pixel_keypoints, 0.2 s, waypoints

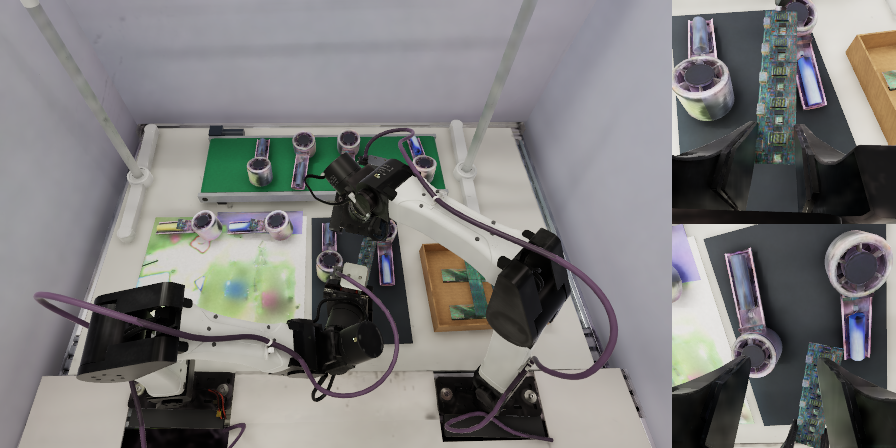R 42 13 821, -2 9 100, 98 21 0, 54. L 45 135 791, 27 -63 73, 96 14 -24, 28. Camera 851, 2 -52 -86

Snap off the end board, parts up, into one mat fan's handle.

R522507508506510512543520500 L505676517520603522511600510
